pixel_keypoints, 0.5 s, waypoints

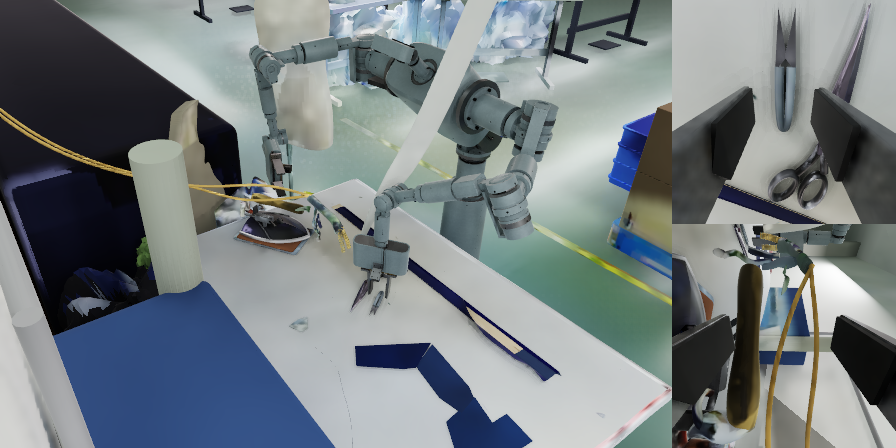R -187 -138 2009, 26 57 -78, 1 -81 -58, 79. L 126 194 1732, 1 81 59, -94 -19 28, 44. Camera 1185, 0 -83 -56

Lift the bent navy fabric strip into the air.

R439414500446460501445419498 L524611415510660413537662420
